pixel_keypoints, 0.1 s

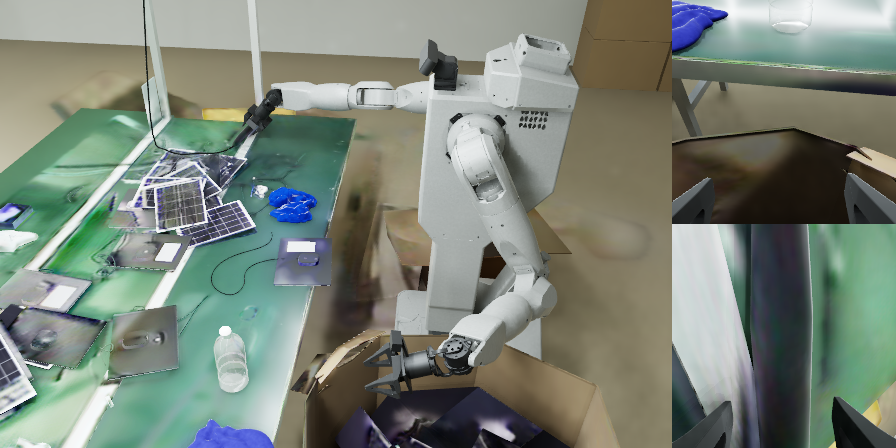R -366 -404 2501, -60 54 58, -75 -65 -17, 52. L 78 353 1380, -95 25 18, 1 -57 82, 68. Camera 1114, 0 -83 -56

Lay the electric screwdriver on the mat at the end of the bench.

R428332502419366502408352502 L556707496507692500505746487
